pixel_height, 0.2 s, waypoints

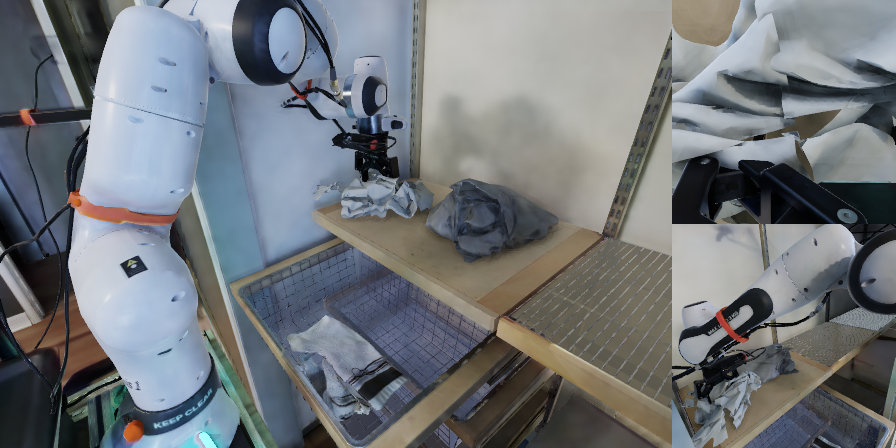R 93 352 906, 3 100 2, -64 0 76, 88. Camera 415, -3 45 89, 100 8 0

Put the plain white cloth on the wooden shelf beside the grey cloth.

R376174110500501500499
